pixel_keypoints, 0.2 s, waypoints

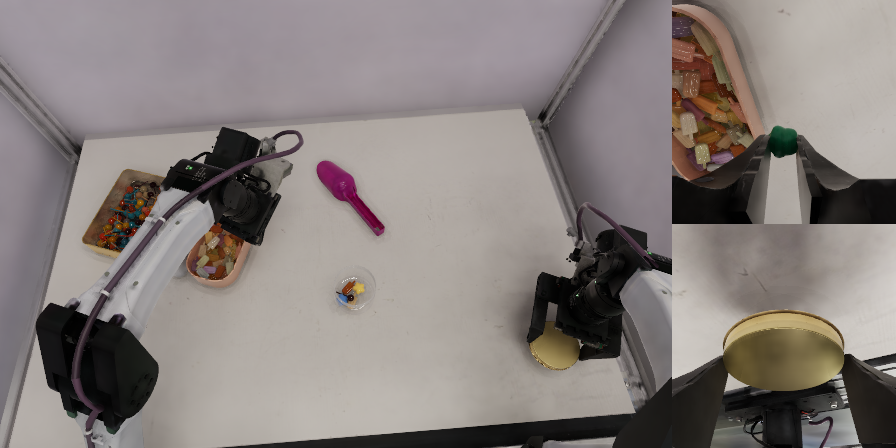R 388 208 747, 1 47 88, 93 31 -18, 84. L -154 21 805, 18 19 97, 88 42 -24, 20. Camera 826, -2 -46 -89

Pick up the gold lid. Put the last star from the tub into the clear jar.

R754650500701667495738686505 L436519453463536463454529457
